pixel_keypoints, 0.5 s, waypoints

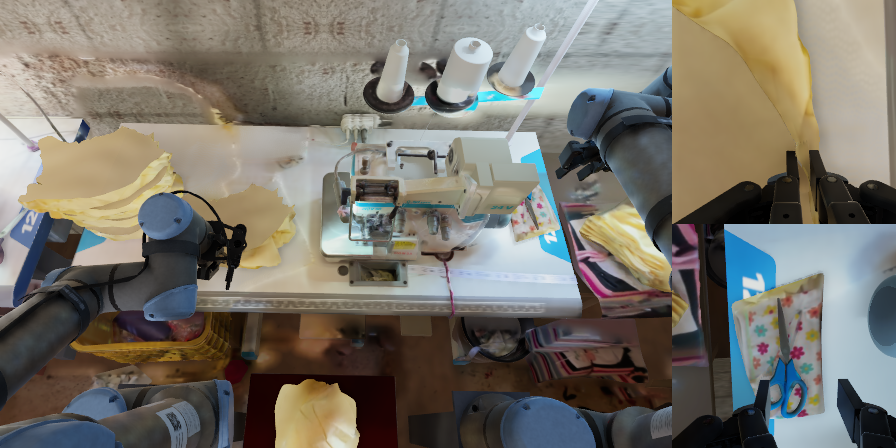R 517 -110 865, -17 44 88, -99 -6 -16, 48. L -266 77 907, 2 30 95, -14 95 -29, 10. Camera 866, 1 -45 -89

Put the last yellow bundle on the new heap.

R776375500748428500719424499 L365522479382548483385536480
